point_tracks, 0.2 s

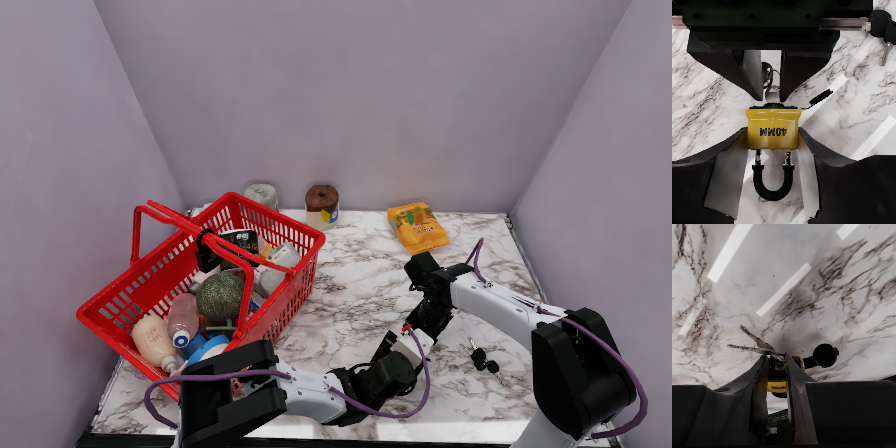R 188 282 800, 0 63 78, 71 55 -45, 17. L 154 311 777, 58 -21 79, 73 55 -40, 44. Camera 826, 1 -70 -72
0: (424.4, 321.1, 0.707)
1: (408.0, 335.9, 0.808)
2: (420.3, 346.6, 0.792)
10: (377.1, 387.5, 0.683)
11: (413.1, 366.8, 0.764)
12: (391.0, 347.4, 0.790)

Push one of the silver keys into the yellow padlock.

0: (421.6, 327.6, 0.710)
1: (409.8, 343.0, 0.809)
2: (417.0, 349.3, 0.799)
10: (376.2, 390.9, 0.692)
11: (412.2, 368.0, 0.771)
12: (394.7, 353.4, 0.794)
